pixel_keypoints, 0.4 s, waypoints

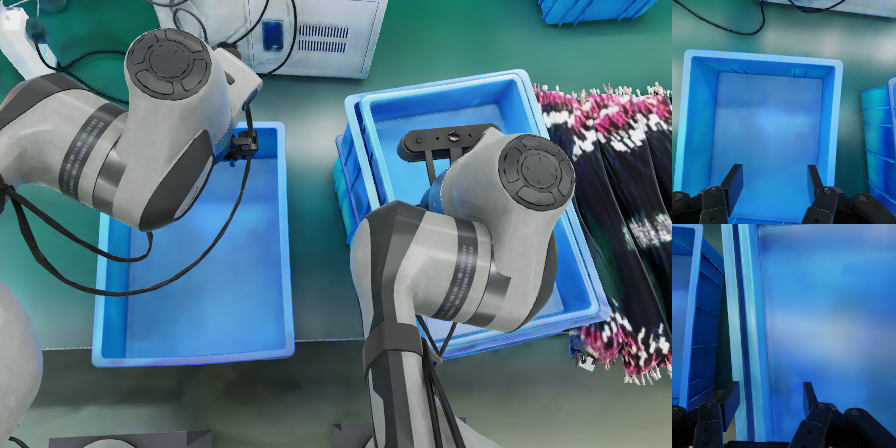R 127 -3 815, -11 10 99, 99 -10 12, 57. L -182 -92 814, -11 11 99, 99 -10 12, 58. Camera 1167, 9 -28 -96

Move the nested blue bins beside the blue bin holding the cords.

R724445538656457532706446533 L493439502507441503458452502
